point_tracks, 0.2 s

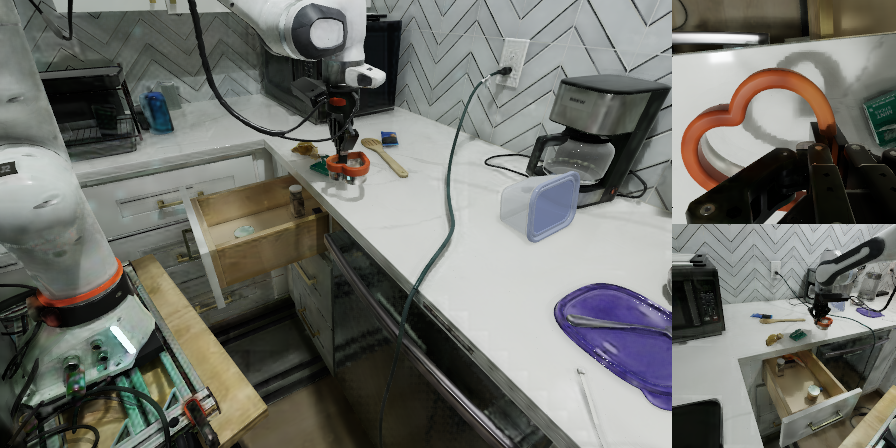R 14 -160 815, 0 83 56, -37 -52 77, 7. Camera 404, -1 -83 -56
0: (342.4, 107.5, 0.747)
1: (343.9, 160.3, 0.804)
2: (339.6, 156.1, 0.825)

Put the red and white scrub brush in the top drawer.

0: (323.4, 102.2, 0.748)
1: (326.1, 154.8, 0.807)
2: (323.5, 151.8, 0.823)
